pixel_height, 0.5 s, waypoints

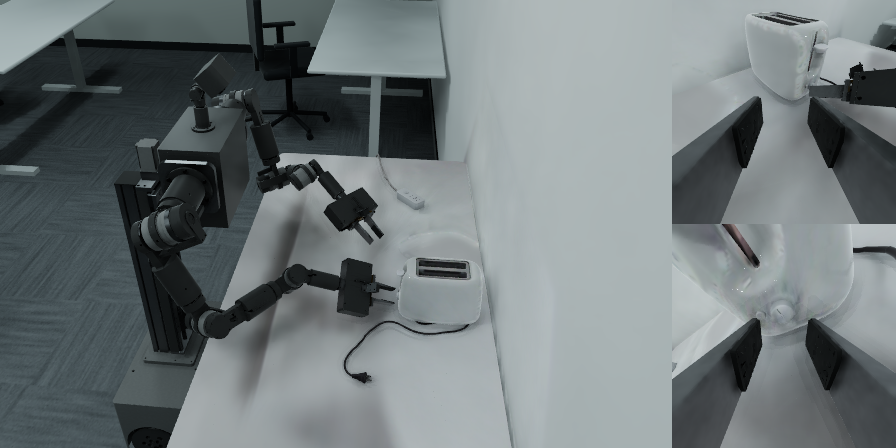R 160 1217 1396, 89 41 17, -10 55 -83, 37. L 120 1117 1562, 62 48 -63, -71 0 -70, 38. Camera 1262, 0 56 83, 100 0 0

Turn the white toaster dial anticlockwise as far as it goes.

R394296045500500500498 L374237145500500500499
